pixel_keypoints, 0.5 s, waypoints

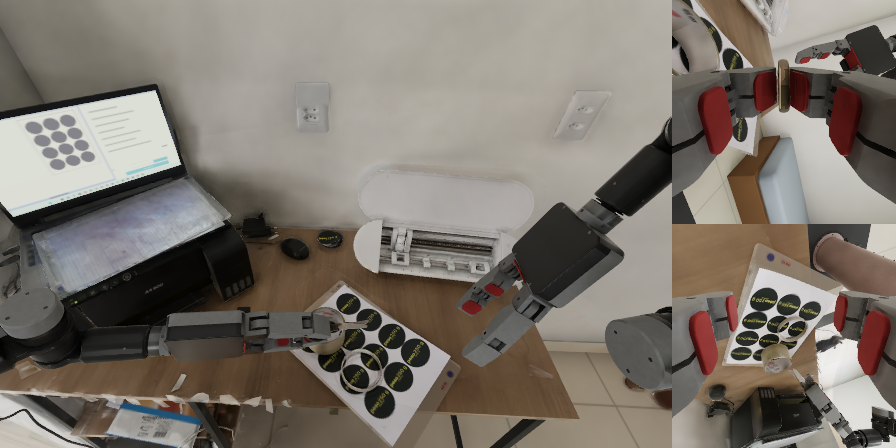R 246 196 588, -46 75 48, -27 40 -88, 105. L -15 197 594, 96 3 28, 25 -53 -81, 12. Base. Camera 687, 2 -74 -67

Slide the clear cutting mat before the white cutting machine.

R702610542651660503635665517 L353673473425659521421659514 B500500500
